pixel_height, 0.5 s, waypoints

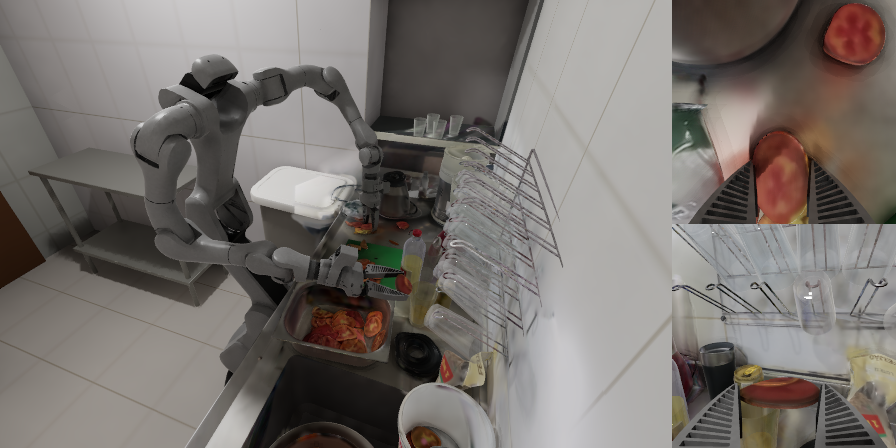R 184 668 669, 98 20 -3, -3 3 -100, 78. L 159 860 1247, 4 100 -7, 53 -8 -85, 54. Camera 878, 0 56 83, 100 0 0

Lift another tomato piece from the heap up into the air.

R420336210498529500494 L371209125504567499499
